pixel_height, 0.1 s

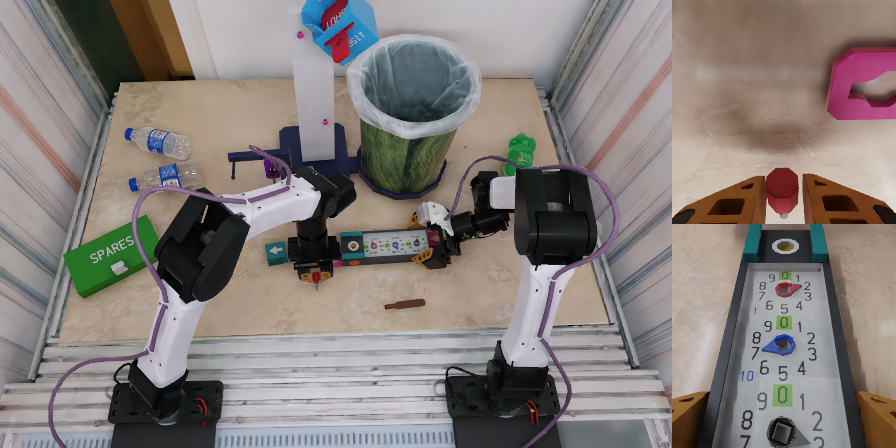R 162 944 486, -85 52 -6, -7 1 100, 68. L -46 939 407, 2 96 -28, 100 0 8, 14. Camera 967, 0 87 49, 100 1 0

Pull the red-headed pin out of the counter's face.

R414242020504500499459 L320279051505459499494
